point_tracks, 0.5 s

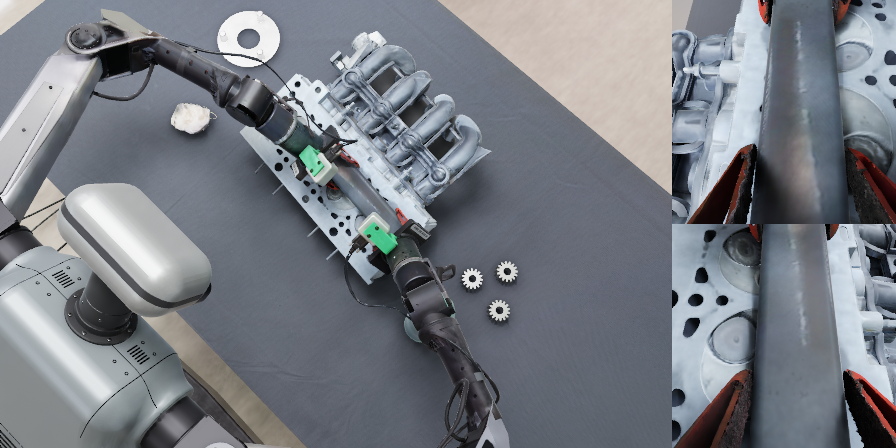R 98 4 1312, -20 -56 80, 70 -66 -29, 50. L 15 -95 1338, 70 49 51, -68 68 28, 50. Camera 1424, 1 -26 -96
0: (407.7, 266.2, 1.216)
1: (375.9, 238.7, 1.322)
2: (403.2, 213.6, 1.302)
10: (296.9, 137.8, 1.277)
11: (331.1, 186.4, 1.348)
12: (356.7, 160.2, 1.329)

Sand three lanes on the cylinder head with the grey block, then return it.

0: (394.5, 266.1, 1.228)
1: (371.1, 233.8, 1.330)
2: (382.1, 223.5, 1.323)
10: (285.3, 139.8, 1.293)
11: (325.7, 180.9, 1.360)
12: (335.8, 170.9, 1.353)
